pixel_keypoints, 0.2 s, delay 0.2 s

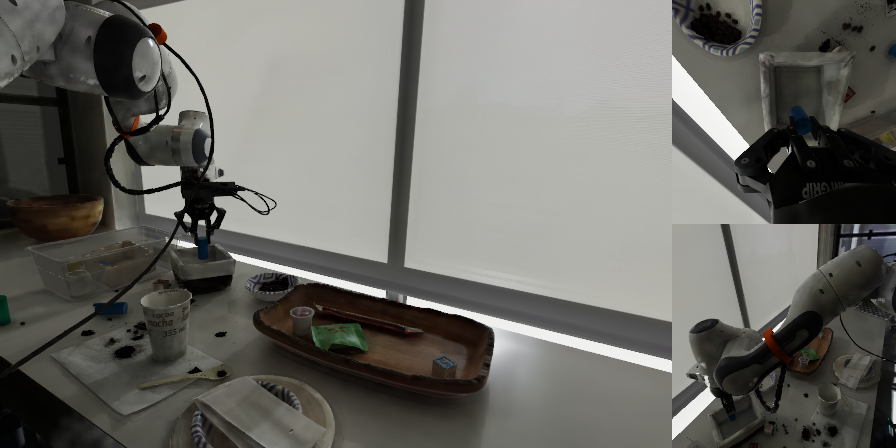R -377 46 1044, -5 96 29, -86 11 -50, 29. Camera 419, 3 -97 -23

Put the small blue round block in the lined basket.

R366487531373545527366546541
